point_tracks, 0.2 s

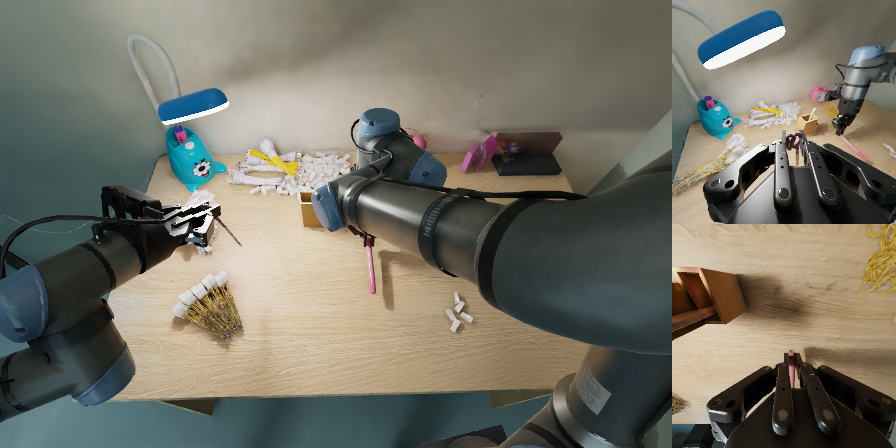R 79 40 844, 0 73 69, 100 -3 3, 12. L -233 -26 644, 42 -40 81, 90 30 -31, 22. Camera 775, 1 -54 -84
0: (372.2, 202.2, 0.762)
1: (362.0, 240.7, 0.844)
2: (375.4, 240.3, 0.845)
10: (154.2, 238.3, 0.546)
11: (218.1, 213.1, 0.637)
12: (200.3, 206.5, 0.650)

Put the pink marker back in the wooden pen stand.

0: (360.1, 191.9, 0.729)
1: (353.4, 223.5, 0.830)
2: (361.7, 222.6, 0.831)
10: (154.1, 238.4, 0.546)
11: (213.4, 211.4, 0.641)
12: (204.8, 208.3, 0.647)
